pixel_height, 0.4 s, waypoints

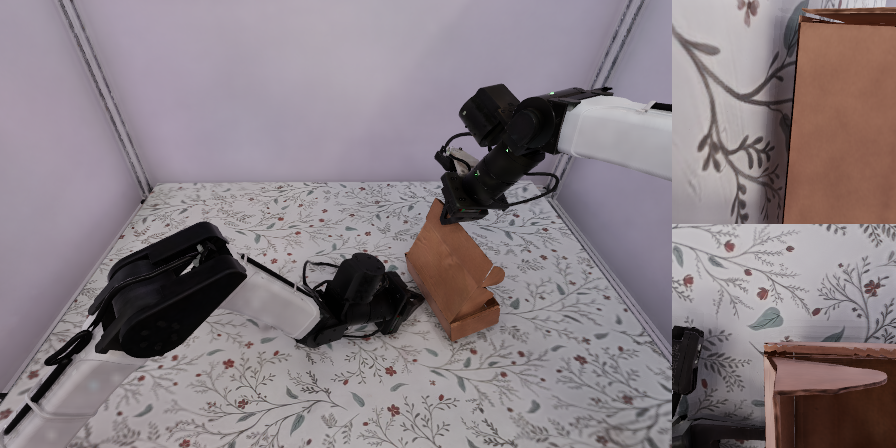R 187 396 484, -32 90 31, 93 24 27, 1. L 152 557 436, 82 38 42, 33 -93 19, 0. Camera 578, -1 64 77, 100 2 0

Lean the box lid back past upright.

R446220178499501498499 L422288046505500491500
